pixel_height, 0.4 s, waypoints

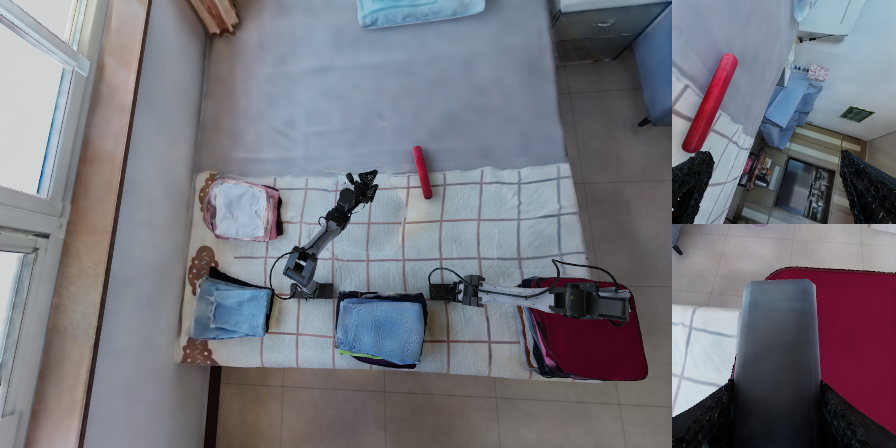R 632 1090 -22, 64 76 7, 8 3 -100, 54. L -15 1223 442, 66 24 71, 1 -95 31, 93. Camera 1459, -14 97 21, 99 14 0

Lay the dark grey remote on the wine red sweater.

R591326378497544493459 L375180236500500500501
